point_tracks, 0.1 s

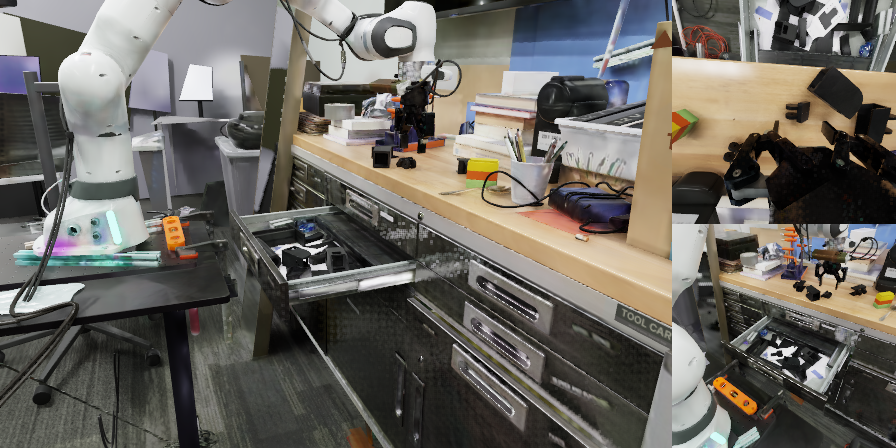R 197 -192 1247, 0 95 32, -43 -29 86, 72. Camera 257, 0 -95 -31
0: (414.7, 102.0, 1.210)
1: (422.6, 152.6, 1.208)
2: (402.6, 147.1, 1.287)

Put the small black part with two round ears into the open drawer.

0: (413.5, 114.3, 1.217)
1: (421.3, 164.7, 1.215)
2: (401.3, 158.4, 1.294)
